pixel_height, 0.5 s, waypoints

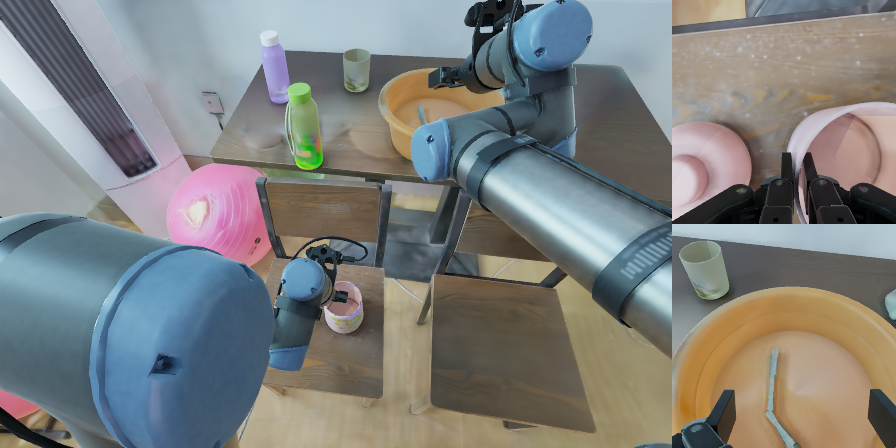R 239 384 633, -3 64 76, 100 0 4, 87. L -59 807 347, 7 95 30, 98 0 -22, 8. Camera 923, -3 81 58, 100 4 0

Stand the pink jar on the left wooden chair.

R457083539500500500501 L326296115500500500531
